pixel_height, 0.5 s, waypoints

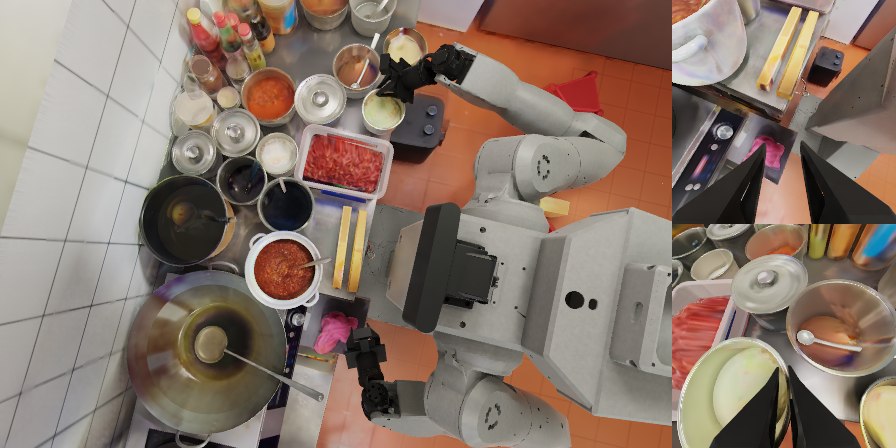R 115 1057 448, -71 70 -3, 10 14 99, 10. L 59 1090 -202, -12 77 63, 98 0 19, 40. Camera 1422, -1 100 8, 100 1 0

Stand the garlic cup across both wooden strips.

R373099432501461499490 L360330331500500500501
